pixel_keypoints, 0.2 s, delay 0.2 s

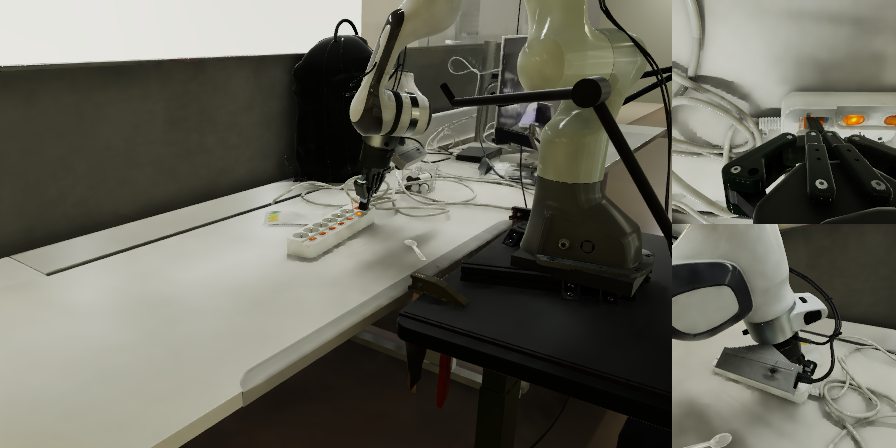R 70 -45 1481, -20 88 43, -51 28 -81, 0. Camera 465, 0 -95 -31

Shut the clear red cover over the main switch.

R534377495528447491525449491
